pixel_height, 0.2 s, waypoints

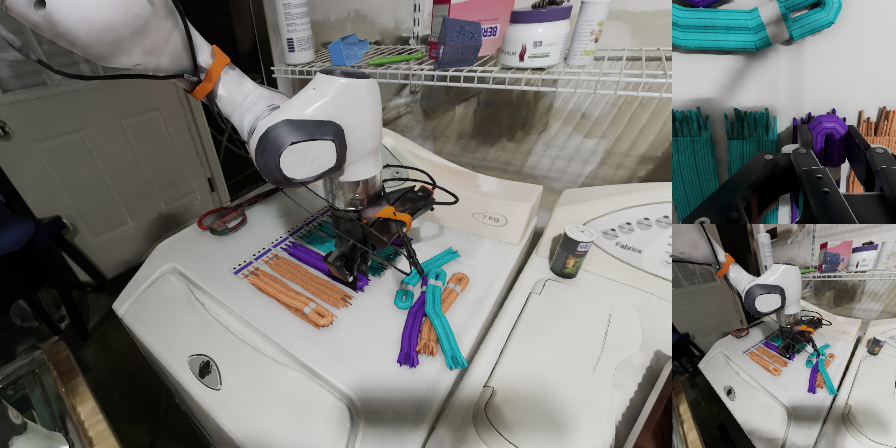R 4 424 440, -1 100 0, -65 0 -76, 30. Camera 446, -5 57 82, 100 8 0

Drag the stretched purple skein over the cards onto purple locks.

R357276024500500500470
